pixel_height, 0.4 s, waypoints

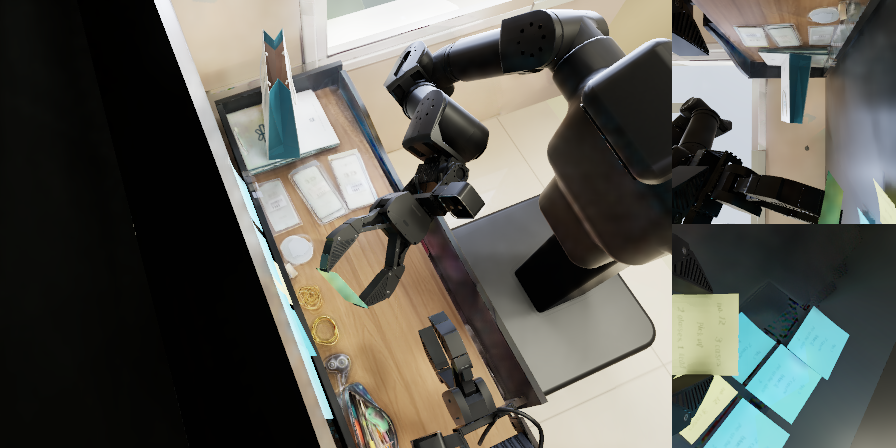R 9 683 213, -63 3 -77, -64 -59 50, 75. L 157 804 199, -36 0 93, 0 -100 0, 98. Camera 1027, 0 91 42, 100 0 0

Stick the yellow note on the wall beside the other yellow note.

R318225339459527477496 L428317223500500500501
